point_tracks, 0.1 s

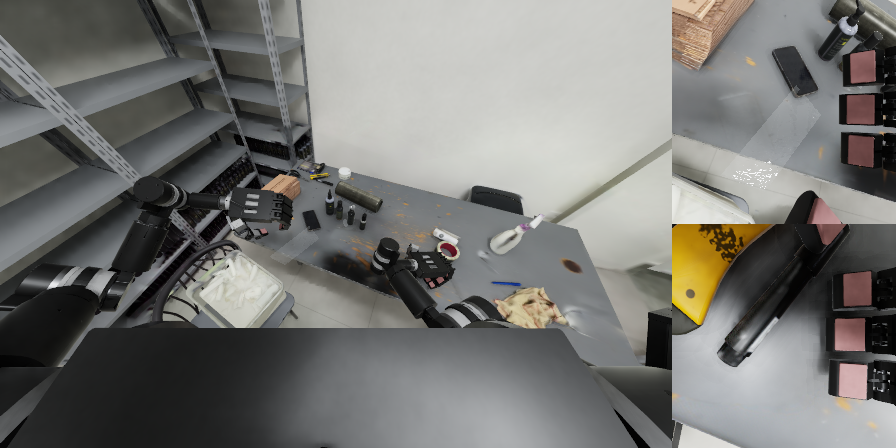R 407 225 904, 32 -20 93, 73 68 -10, 36, tips -22 93 158, -31 129 157, -38 150 134, -36 168 106. L -247 17 735, 41 89 19, -66 44 -61, 52, tips -23 -98 157, -27 -151 165, -32 -172 141, -32 -191 113. Base. Camera 867, 1 -61 -79
0: (423.6, 283.0, 0.792)
1: (416.2, 266.7, 0.906)
2: (425.2, 275.0, 0.901)
3: (-0.022, 0.093, 0.158)
4: (-0.031, 0.129, 0.157)
5: (-0.038, 0.150, 0.134)
6: (-0.036, 0.168, 0.106)
10: (257.6, 200.4, 0.711)
11: (264.6, 232.8, 0.713)
12: (280.5, 224.4, 0.757)
13: (-0.023, -0.098, 0.157)
14: (-0.027, -0.151, 0.165)
15: (-0.032, -0.172, 0.141)
16: (-0.032, -0.191, 0.113)
base: (0.000, 0.000, 0.000)

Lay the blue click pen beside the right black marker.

0: (423.2, 282.6, 0.792)
1: (415.9, 266.5, 0.906)
2: (424.7, 274.5, 0.901)
3: (-0.022, 0.093, 0.159)
4: (-0.031, 0.128, 0.157)
5: (-0.039, 0.149, 0.133)
6: (-0.036, 0.167, 0.106)
10: (257.6, 200.4, 0.712)
11: (264.6, 232.7, 0.713)
12: (280.5, 224.4, 0.757)
13: (-0.023, -0.099, 0.157)
16: (-0.032, -0.190, 0.113)
